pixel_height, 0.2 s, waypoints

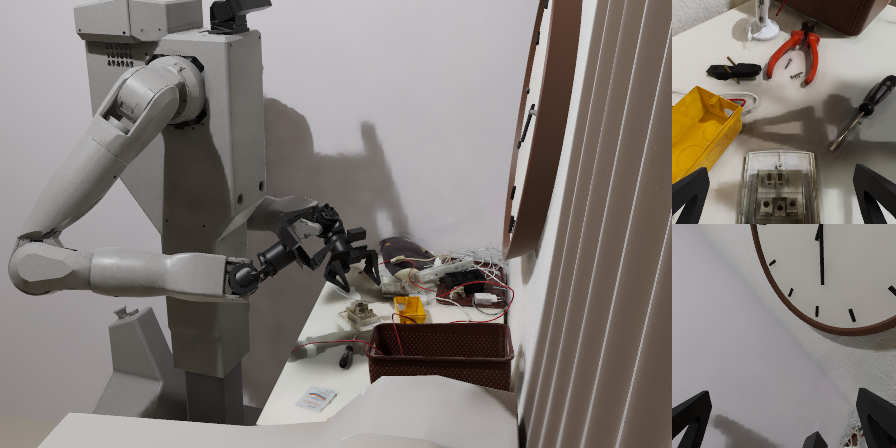R -32 594 1616, 79 -47 39, 61 67 -42, 89. L 65 794 1741, 44 51 -74, -85 -1 -52, 89. Camera 895, 0 34 94, 100 0 0

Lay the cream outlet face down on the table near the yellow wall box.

done
